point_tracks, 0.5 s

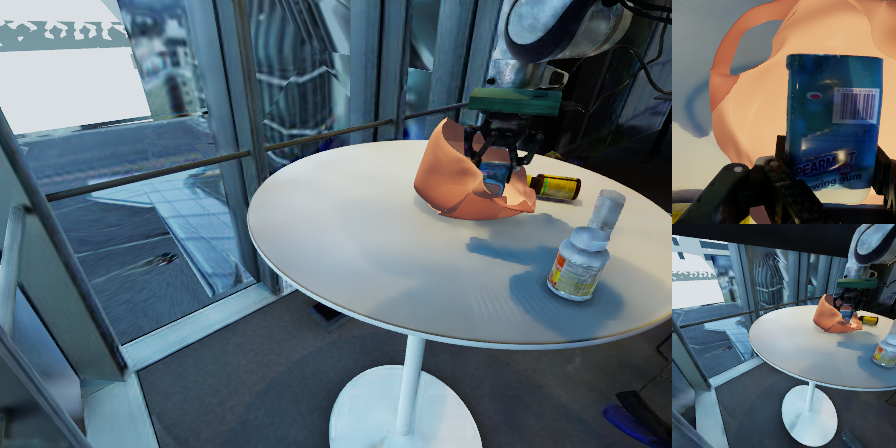R 322 -100 671, 2 86 51, -86 -24 44, 57. Camera 328, -3 -87 -50
0: (506.7, 115.9, 0.610)
1: (512.8, 179.1, 0.654)
2: (472.8, 172.6, 0.688)

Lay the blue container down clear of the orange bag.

0: (510.4, 113.2, 0.602)
1: (506.1, 175.7, 0.654)
2: (486.7, 172.8, 0.671)
